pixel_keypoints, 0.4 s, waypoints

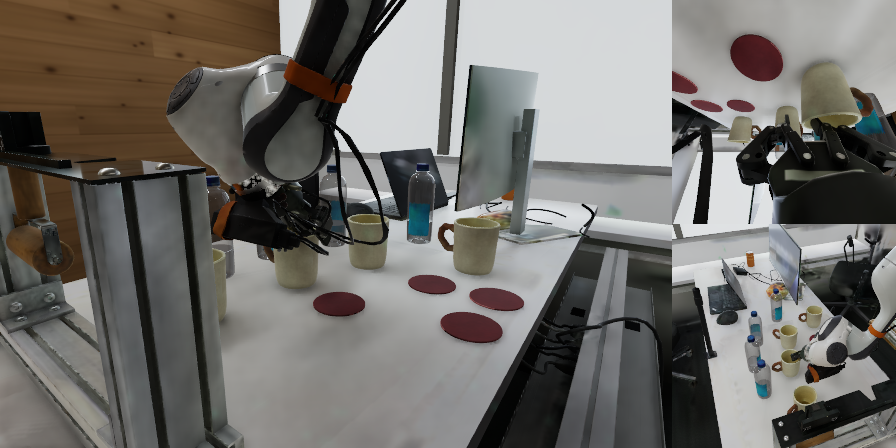R -38 23 713, 42 54 73, -81 -13 57, 43. Camera 303, 0 -97 -25

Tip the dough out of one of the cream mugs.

R444464511491526508464517512
